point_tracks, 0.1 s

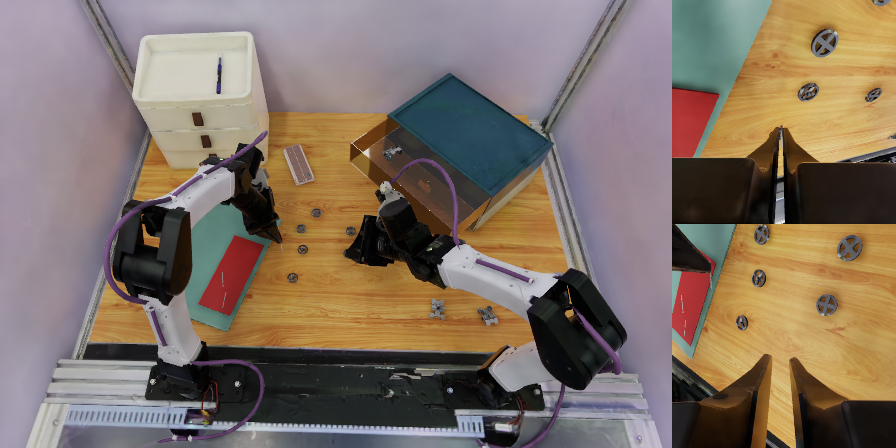R 40 61 952, -57 -12 81, 81 9 58, 16. L -138 28 1025, 35 40 85, 91 -37 -20, 0. Camera 957, -1 -51 -86
0: (390.8, 262.5, 0.854)
1: (347.4, 251.6, 0.941)
2: (360.5, 252.5, 0.962)
10: (251.5, 214.8, 0.924)
11: (281.5, 234.5, 1.023)
12: (273.9, 237.6, 1.028)

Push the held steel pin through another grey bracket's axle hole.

0: (390.2, 266.1, 0.859)
1: (345.4, 256.6, 0.943)
2: (358.2, 256.8, 0.966)
10: (265.9, 213.5, 0.906)
11: (307.0, 224.5, 0.993)
12: (300.8, 228.9, 1.001)
